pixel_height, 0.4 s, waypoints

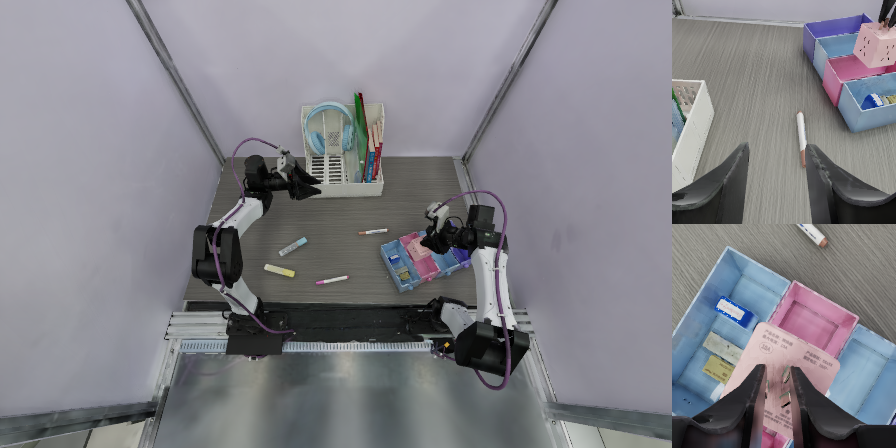R 265 785 392, -62 61 49, 63 1 78, 16. L -82 693 550, 100 0 7, 7 -3 -100, 33. Camera 966, -3 86 50, 100 3 0

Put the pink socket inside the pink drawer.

R424242165492505491484 L307186288500502500525
